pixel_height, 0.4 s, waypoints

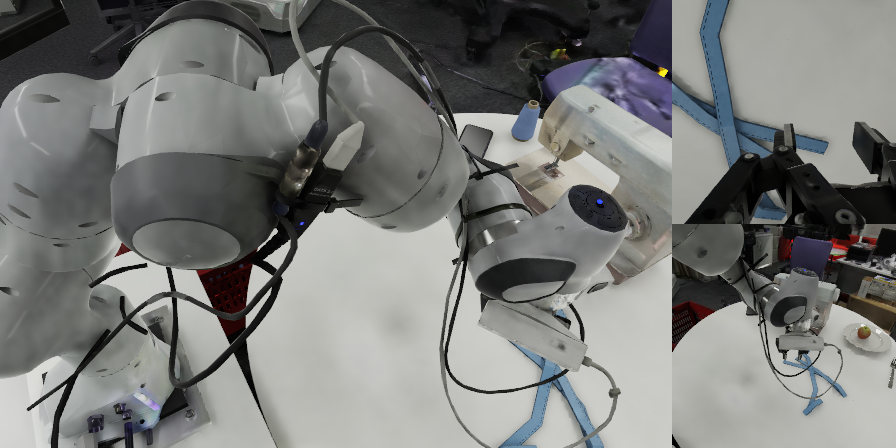R 295 729 363, 0 100 5, -86 -2 51, 49. Camera 843, 0 77 64, 100 0 0

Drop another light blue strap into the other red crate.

R550386077495495501501
